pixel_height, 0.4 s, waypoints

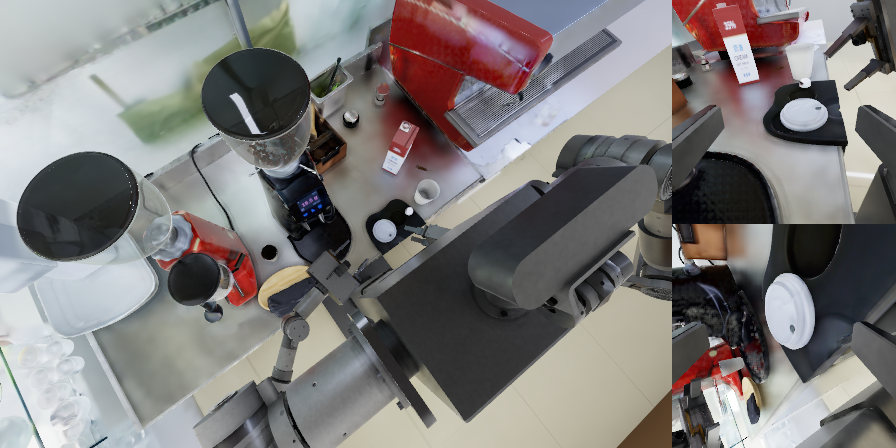R 281 962 224, -76 53 38, 48 85 -24, 80. L 77 909 149, 65 21 73, 72 14 -69, 79. Camera 1038, 1 97 26, 100 -1 0

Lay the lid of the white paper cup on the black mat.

R413234079499500500501 L356252130500500499501
